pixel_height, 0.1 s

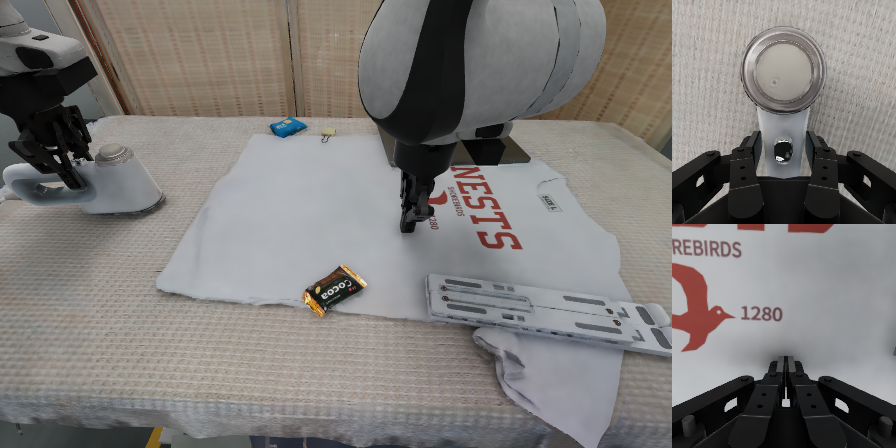R 112 319 351, 0 100 1, -2 1 -100, 1. L -422 262 417, 1 100 0, 16 0 -99, 40. Camera 340, -1 68 74, 100 1 0

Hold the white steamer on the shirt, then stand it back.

R408224016500500500499 L071160101500500501460
